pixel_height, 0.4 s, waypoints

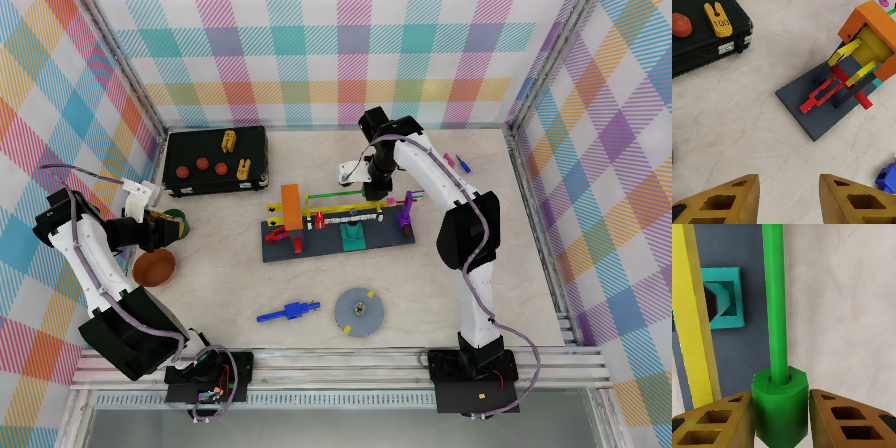R 74 817 571, -21 97 11, -13 -14 98, 26. L -357 721 418, 54 64 55, 82 -26 -51, 29. Camera 960, -1 87 50, 100 1 0

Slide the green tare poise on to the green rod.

R369190143500499499516 L175224239500500500501
